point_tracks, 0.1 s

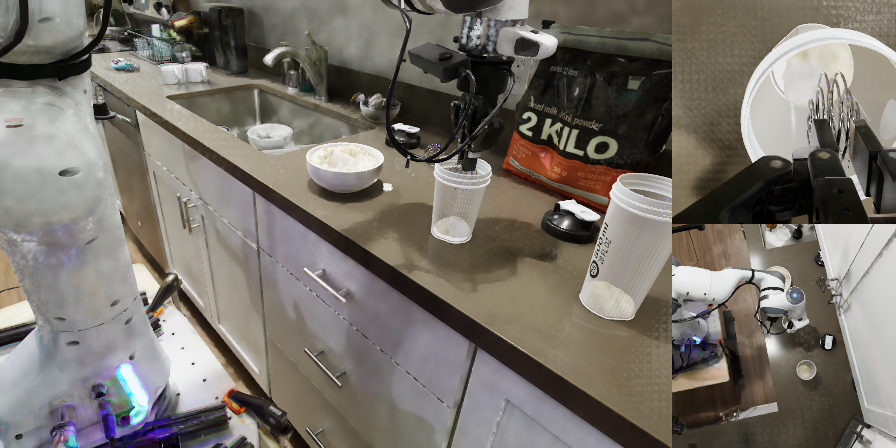R 217 -104 708, -2 86 51, -21 -50 84, 15. Camera 404, 2 -86 -51
0: (481.1, 87.3, 0.648)
1: (471.8, 165.4, 0.694)
2: (462.1, 157.5, 0.723)

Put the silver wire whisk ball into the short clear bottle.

0: (477.2, 97.4, 0.650)
1: (466.3, 172.7, 0.703)
2: (460.7, 167.8, 0.720)
